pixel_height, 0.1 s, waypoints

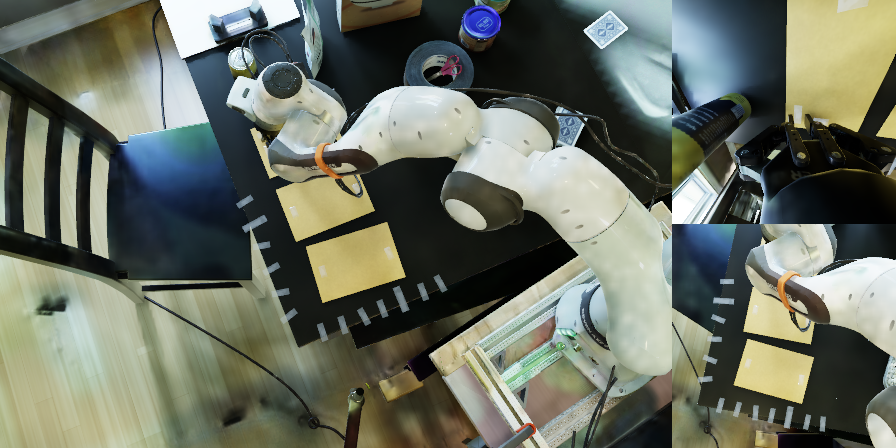R -184 1363 563, -22 97 12, 40 20 -89, 25. Camera 1383, -1 97 25, 100 1 0

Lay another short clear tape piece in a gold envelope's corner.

R262130034500500500499
